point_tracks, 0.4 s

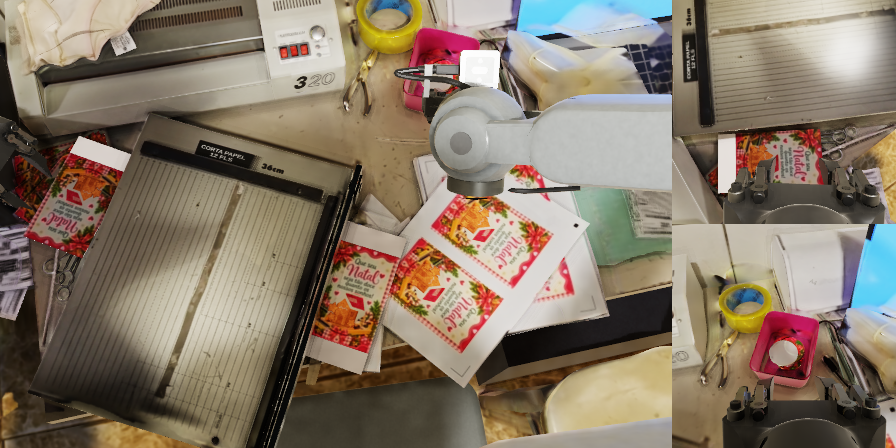R 166 -181 994, 6 -31 95, 100 1 -6, 48. L -402 -47 947, 21 41 89, -40 86 -31, 51. Camera 1022, 0 -34 -94
0: (463.2, 108.2, 0.880)
1: (429.2, 95.4, 0.996)
2: (478.2, 95.5, 0.992)
10: (-22.9, 143.3, 0.840)
11: (21.7, 211.9, 0.936)
12: (49.9, 167.1, 0.958)

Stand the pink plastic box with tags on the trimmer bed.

0: (399.0, 74.9, 0.928)
1: (393.0, 64.4, 1.044)
2: (426.5, 70.9, 1.037)
10: (-22.9, 143.3, 0.840)
11: (21.9, 211.5, 0.936)
12: (49.6, 167.5, 0.958)
